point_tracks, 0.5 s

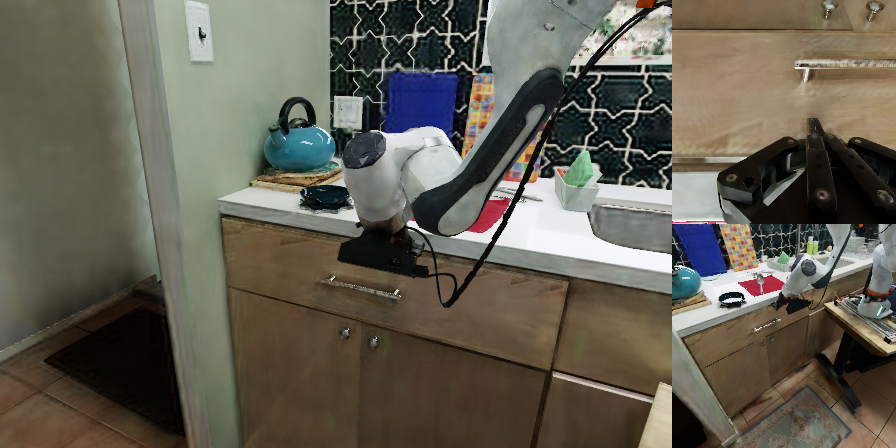R 131 80 868, 26 55 79, -90 -16 41, 0. Camera 298, 0 -94 -34
0: (388.6, 231.3, 0.773)
1: (402.1, 262.8, 0.864)
2: (393.1, 260.9, 0.872)

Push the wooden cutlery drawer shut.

0: (389.5, 230.1, 0.789)
1: (403.0, 260.8, 0.880)
2: (394.0, 259.1, 0.888)
